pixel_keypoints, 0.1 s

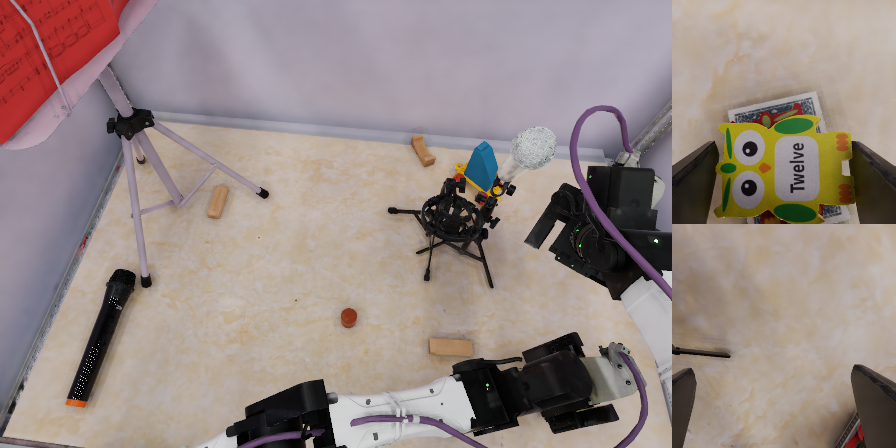R 368 43 680, 37 -9 93, 82 50 -28, 85. L 378 255 691, 87 5 48, 21 85 -48, 70. Camera 797, 0 -49 -87

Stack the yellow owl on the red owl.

R743559500699514501765567499 L682749516741770523720700512
